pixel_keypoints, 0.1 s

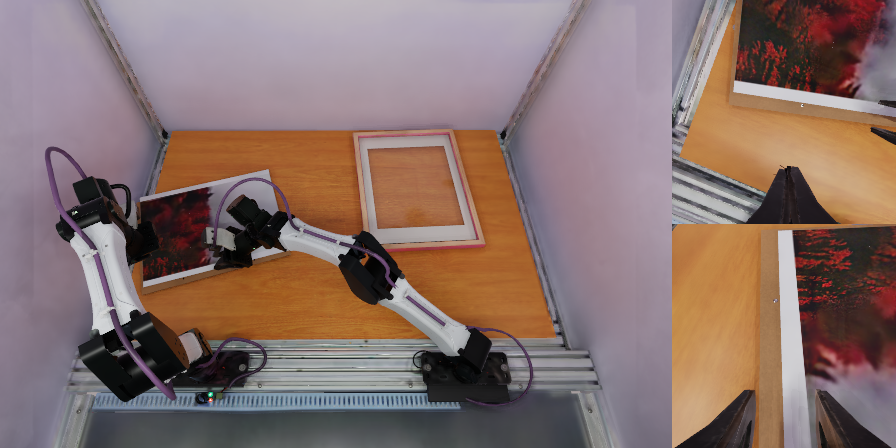R -310 96 1008, -78 47 40, -23 -83 51, 30. L -421 64 847, -11 29 95, 90 -37 22, 0. Camera 967, 1 -51 -86

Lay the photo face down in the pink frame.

R416526509385570507383549503 L288523500315541500306546500
